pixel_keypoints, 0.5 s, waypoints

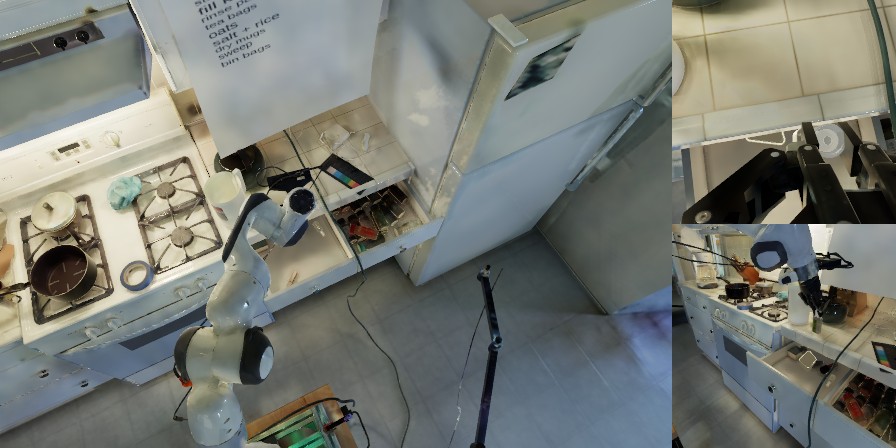R -138 -65 1483, -14 -2 99, 96 -26 13, 22. Camera 1436, 0 -46 -89

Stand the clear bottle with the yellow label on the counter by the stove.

R444440536441446535447445532
